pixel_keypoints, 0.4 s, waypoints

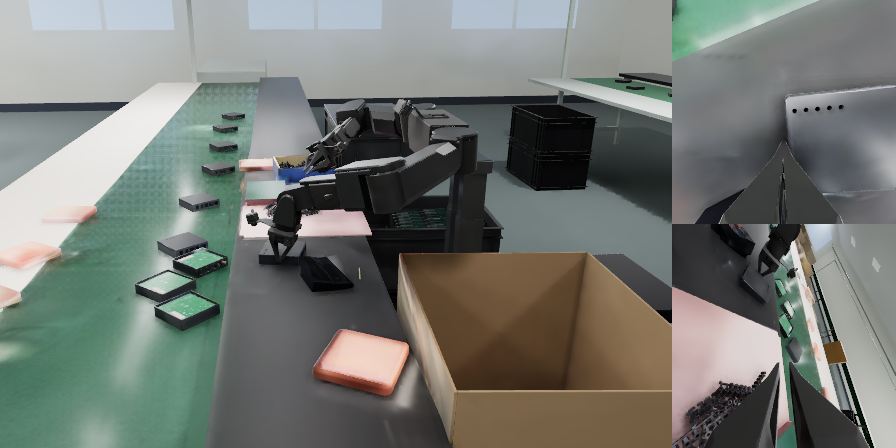R -90 -169 1886, -52 59 -61, -58 -78 -25, 11. L -149 89 1573, -21 90 37, 21 -33 92, 0. Camera 650, 0 -94 -34

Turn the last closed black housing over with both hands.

R489393490472429491467423493 L451481494445541494443546494
